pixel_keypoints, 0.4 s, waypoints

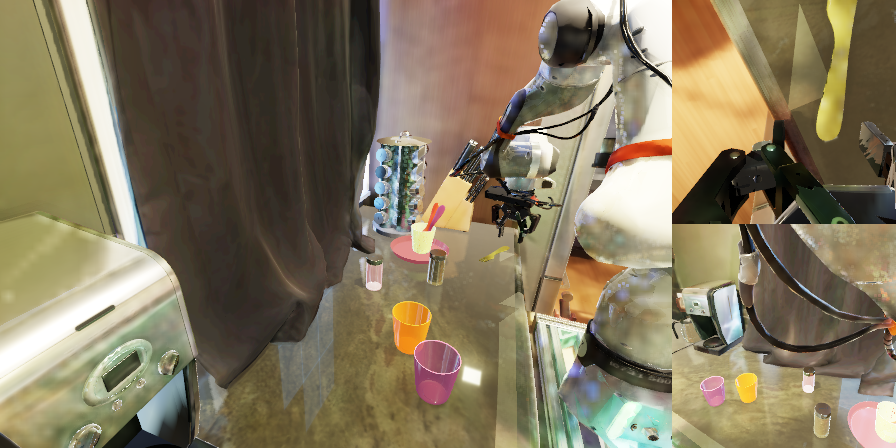R 565 43 1055, 4 92 39, -62 -28 73, 60. Camera 502, -1 -92 -38

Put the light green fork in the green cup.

R674484525679540524655528522
